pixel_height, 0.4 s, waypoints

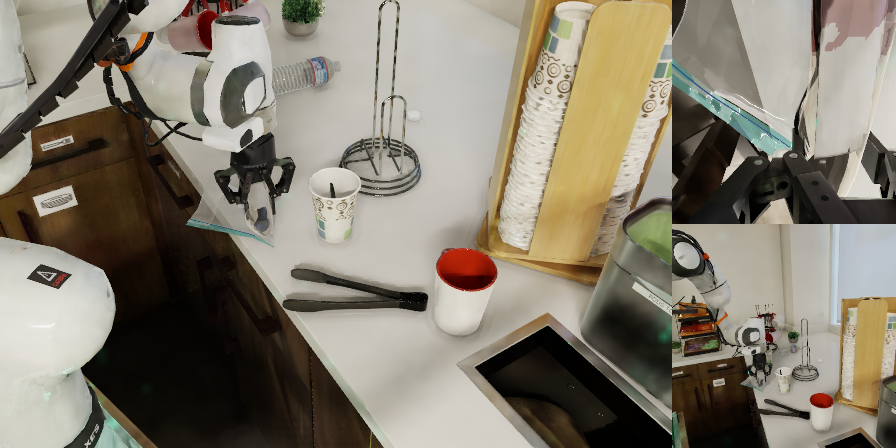R -139 728 866, 1 100 -6, 95 1 31, 43. Camera 768, 0 66 75, 100 0 0

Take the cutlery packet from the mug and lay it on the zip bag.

R261210038500500499460
